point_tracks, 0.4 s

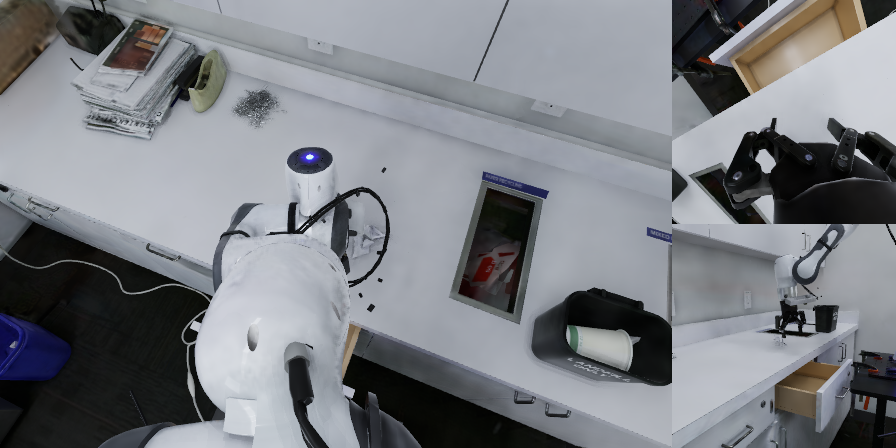R -28 87 849, 3 55 83, -64 -63 44, 88. Camera 867, -1 -43 -90
0: (320.3, 234.5, 0.749)
1: (339.2, 279.1, 0.825)
2: (309.1, 246.9, 0.873)

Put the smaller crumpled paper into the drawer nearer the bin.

0: (347.2, 218.8, 0.761)
1: (358.6, 263.7, 0.842)
2: (335.4, 226.9, 0.889)
